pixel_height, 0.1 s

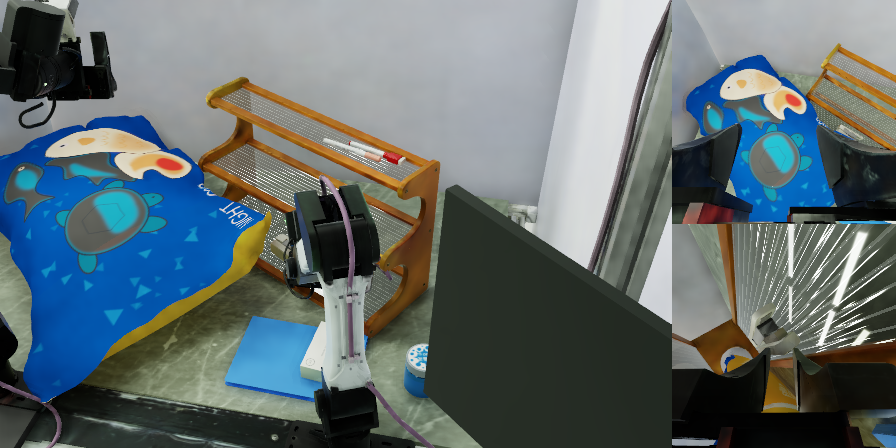R -68 983 1133, 8 66 74, -12 75 -65, 26. L -410 574 1117, 10 30 95, 99 -5 -9, 87. Camera 1030, 0 61 79, 100 0 0

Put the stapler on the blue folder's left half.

R300261062512501498498 L084082457500500500501
